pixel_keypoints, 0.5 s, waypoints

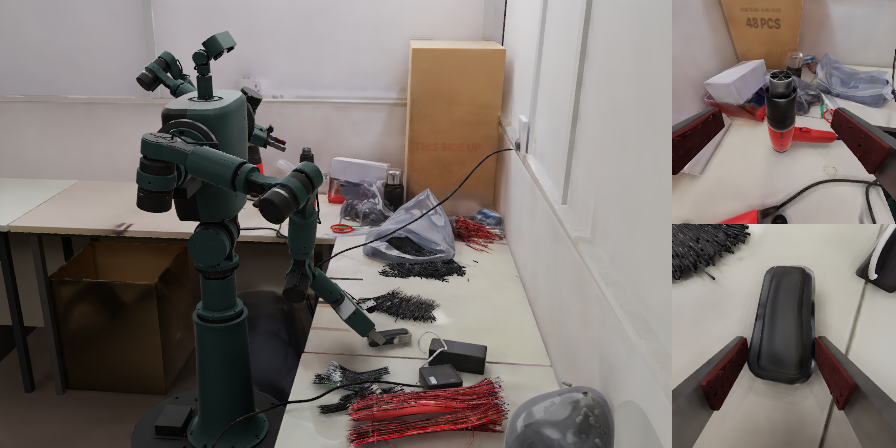R 96 271 1659, 63 63 46, 34 31 -89, 49. L -201 -293 2519, 91 37 20, 7 34 -94, 85. Camera 847, 0 -94 -34

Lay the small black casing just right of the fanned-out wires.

R509623500531651510548679490 L417364500446389498447377502
